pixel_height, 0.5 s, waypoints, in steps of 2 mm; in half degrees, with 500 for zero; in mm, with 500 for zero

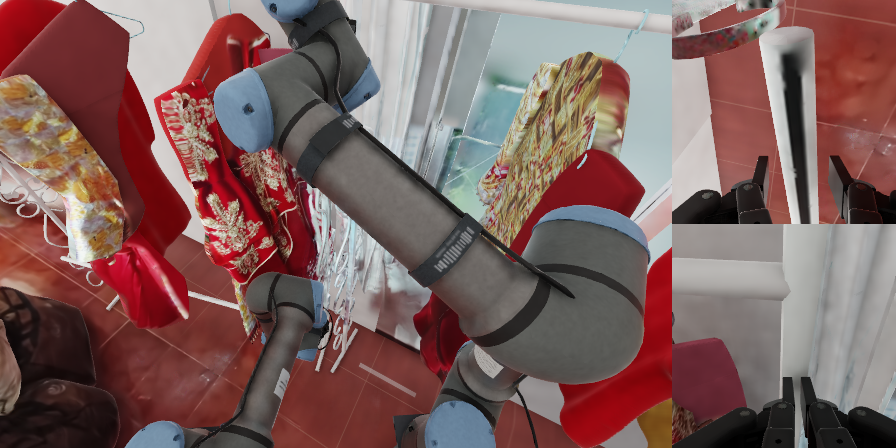R -17 199 710, 12 42 90, 99 0 -13, 7. L -163 1396 637, -32 89 32, -36 19 -91, 43. Camera 1960, 1 74 68, 100 -1 0

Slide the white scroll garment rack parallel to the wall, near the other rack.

R327035880500500500499 L299326281500500500501
